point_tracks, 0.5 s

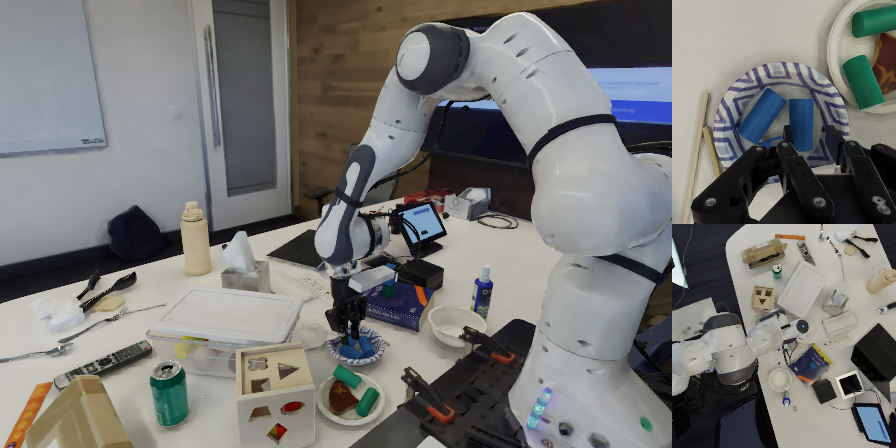R 37 287 972, 11 99 11, -66 15 -74, 38. Camera 661, 2 -94 -34
0: (345.4, 291.8, 0.959)
1: (357.6, 333.7, 0.994)
2: (343.1, 342.3, 0.951)

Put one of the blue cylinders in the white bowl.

0: (345.5, 302.3, 0.966)
1: (357.7, 343.6, 1.000)
2: (343.2, 352.5, 0.958)
